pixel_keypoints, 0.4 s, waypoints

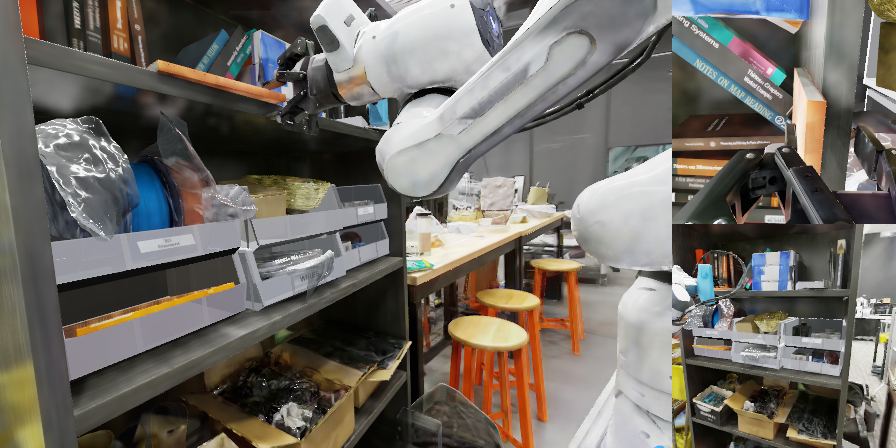R -107 -207 540, -77 -2 64, 5 99 10, 46. Camera 624, -5 -99 -11

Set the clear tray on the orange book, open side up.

R499276477441272476444338478
